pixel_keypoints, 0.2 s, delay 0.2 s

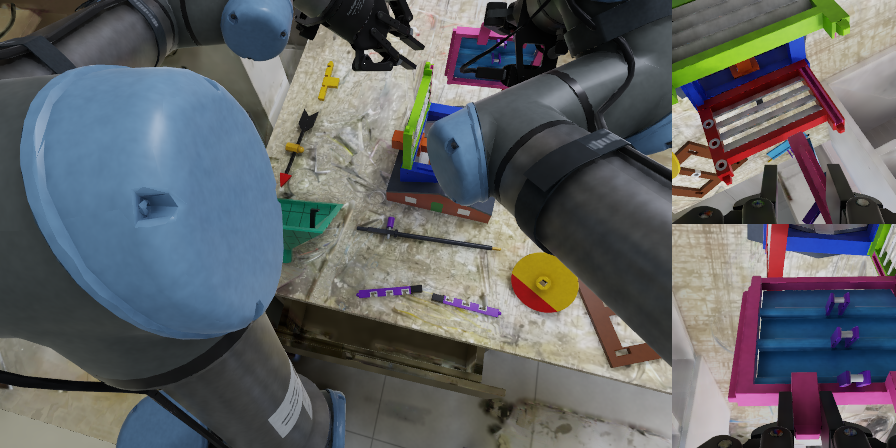R 263 -265 607, 19 -20 96, -98 -15 16, 15. L 120 -269 700, 77 27 57, 37 -93 -6, 27. Camera 885, -13 -40 -91

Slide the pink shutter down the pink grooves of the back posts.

R699164531688204527672202524 L519187500582225500568271500
